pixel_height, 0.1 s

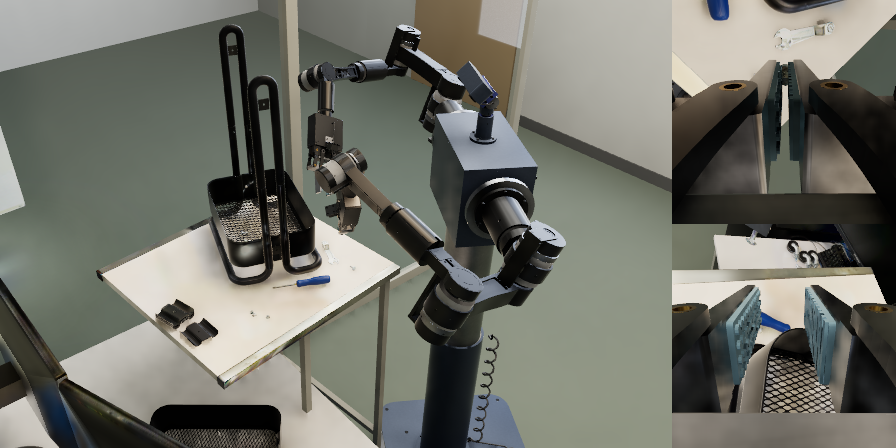R -32 1012 1652, -2 66 -75, -82 -44 -37, 25. L 18 1063 1534, -8 87 50, -15 -50 85, 3. Camera 1251, 0 56 83, 100 0 0

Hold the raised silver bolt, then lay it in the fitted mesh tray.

R333214191489511466502 L343228188500500500497
